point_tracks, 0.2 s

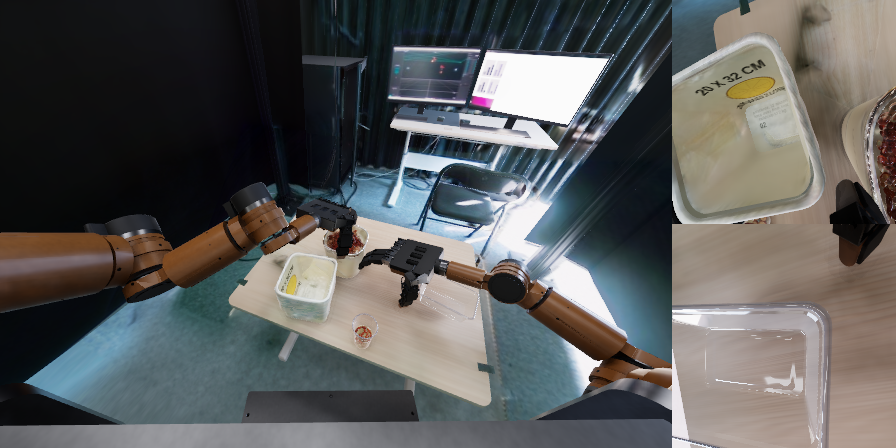R 196 215 763, 0 88 47, 23 46 -86, 150, tips -94 -45 167, -183 -206 117, -160 -231 112, -37 -90 43, -18 -109 35. L 12 68 773, 9 90 44, -20 -41 89, 122, tips -84 50 164, -166 191 127, -136 209 130, -37 90 43, -18 109 36. Base. Camera 697, 2 -76 -65
0: (399.4, 259.3, 0.706)
1: (384.2, 272.1, 0.836)
2: (407.6, 308.0, 0.690)
3: (-0.094, -0.045, 0.167)
4: (-0.183, -0.206, 0.117)
5: (-0.160, -0.231, 0.112)
6: (-0.037, -0.090, 0.043)
7: (-0.018, -0.109, 0.035)
10: (336.5, 211.3, 0.721)
11: (335.4, 234.5, 0.836)
12: (344.6, 255.2, 0.710)
13: (-0.084, 0.050, 0.164)
14: (-0.166, 0.191, 0.127)
15: (-0.136, 0.209, 0.130)
16: (-0.037, 0.090, 0.043)
17: (-0.018, 0.109, 0.036)
base: (0.000, 0.000, 0.000)

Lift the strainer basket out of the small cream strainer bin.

0: (399.2, 259.1, 0.706)
1: (384.0, 271.9, 0.836)
2: (407.4, 307.9, 0.690)
3: (-0.094, -0.046, 0.167)
4: (-0.184, -0.207, 0.116)
10: (336.8, 208.6, 0.714)
11: (335.7, 232.4, 0.829)
12: (344.9, 252.6, 0.704)
13: (-0.084, 0.049, 0.165)
14: (-0.166, 0.191, 0.126)
15: (-0.137, 0.209, 0.130)
16: (-0.037, 0.091, 0.042)
